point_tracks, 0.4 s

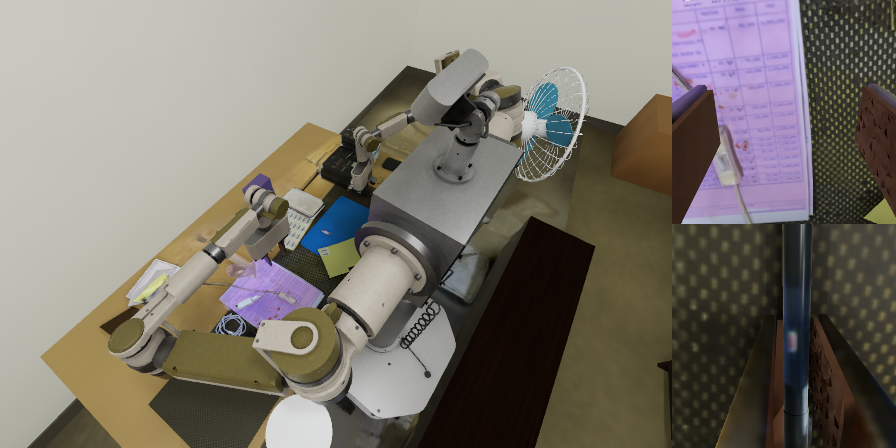R 128 -138 1253, 13 63 77, -42 74 -53, 10. L -202 103 947, 0 58 81, 62 -64 45, 56. Camera 951, 0 -59 -81
0: (363.4, 171.9, 1.161)
1: (366.3, 190.5, 1.261)
2: (363.8, 195.1, 1.245)
10: (268.3, 235.2, 0.849)
11: (283.5, 247.4, 0.964)
12: (267.1, 263.1, 0.929)

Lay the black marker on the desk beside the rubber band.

0: (366.9, 172.1, 1.154)
1: (369.2, 191.4, 1.252)
2: (367.4, 194.9, 1.240)
10: (268.3, 235.3, 0.849)
11: (283.5, 247.4, 0.964)
12: (267.1, 263.1, 0.929)
